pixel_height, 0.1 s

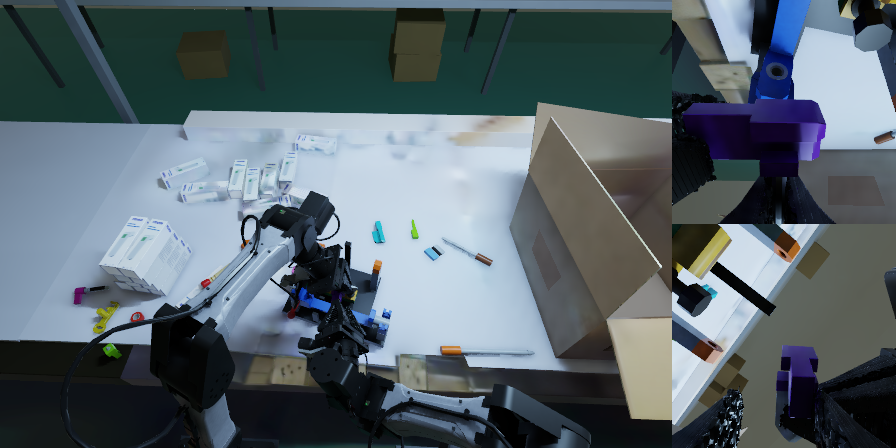R 7 693 320, -2 17 99, -59 -80 13, 38. L 20 670 356, 56 82 -11, 15 2 99, 8. Camera 872, -1 78 62, 100 1 0

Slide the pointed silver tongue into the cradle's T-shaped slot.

R338306184501500502501 L347288202500500500492
